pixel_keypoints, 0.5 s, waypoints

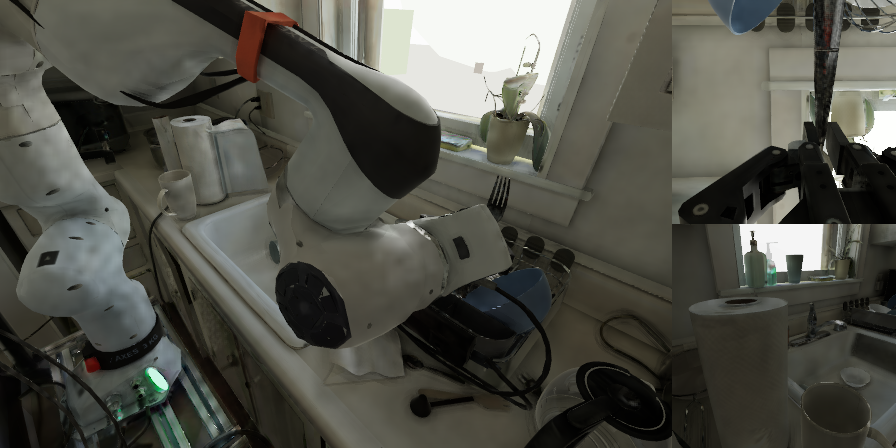R 215 14 482, 69 -14 71, -69 -40 60, 10. Camera 577, -1 -84 -54

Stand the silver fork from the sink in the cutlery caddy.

R601608590646578573635570561
